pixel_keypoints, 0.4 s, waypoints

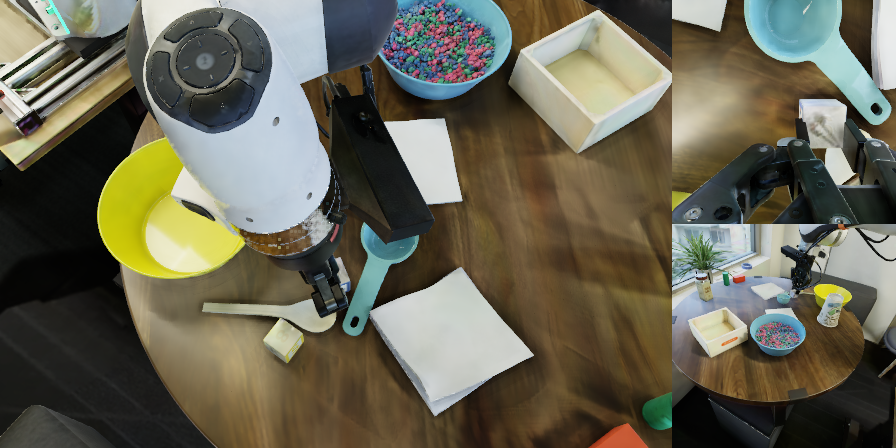R -11 54 619, 17 40 90, 34 83 -44, 30. Camera 615, 0 -45 -89

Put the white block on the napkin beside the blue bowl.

R496354397514442407522468427
